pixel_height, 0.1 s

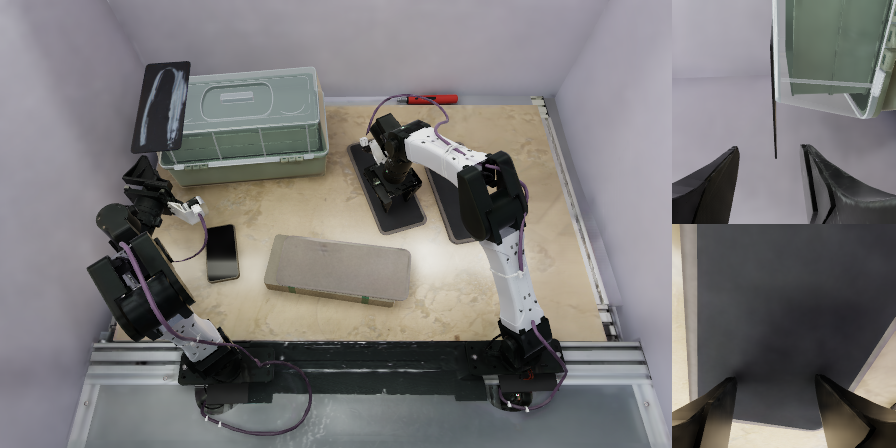R 123 946 578, -11 99 11, 86 4 51, 60. L -425 752 551, 18 1 98, 0 100 -1, 47. Camera 966, -2 88 48, 100 3 0

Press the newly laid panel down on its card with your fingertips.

R395203007501501495501 L150169214500500500501
